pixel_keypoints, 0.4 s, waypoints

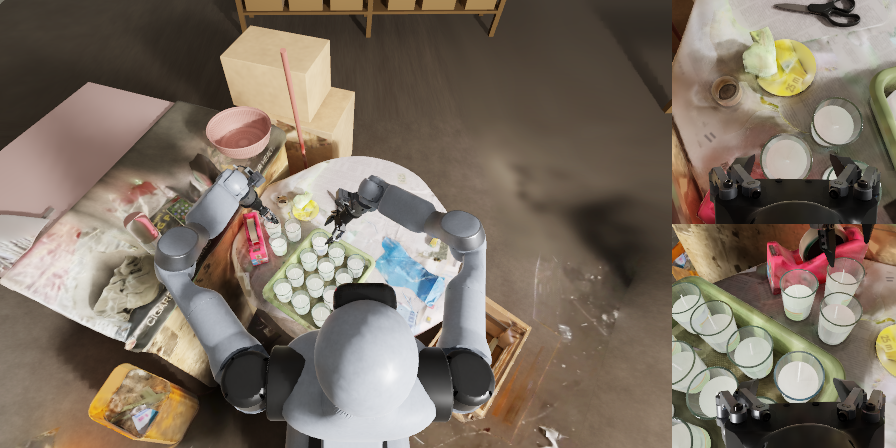R -40 39 1341, -55 49 68, -3 -82 57, 85. L -258 -30 1395, 27 34 90, 67 60 -43, 84. Camera 1261, -1 -57 -82

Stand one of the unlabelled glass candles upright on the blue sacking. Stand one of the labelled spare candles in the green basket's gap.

R502491504485530506485499501 L421472501444501501425476503
